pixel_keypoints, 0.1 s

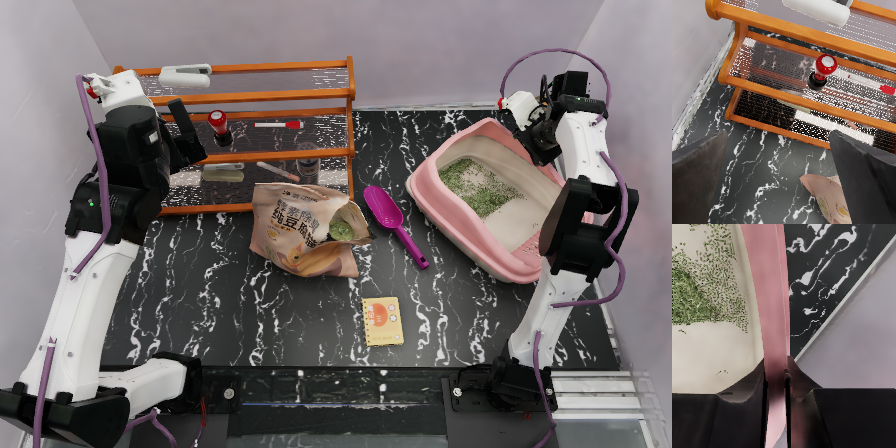R 455 -151 1025, 2 6 100, 74 -67 3, 11. L -291 -132 753, -28 -59 76, 94 -34 8, 87. Camera 934, -1 -51 -86

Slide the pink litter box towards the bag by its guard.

R726388495697415495703406495 L325437500
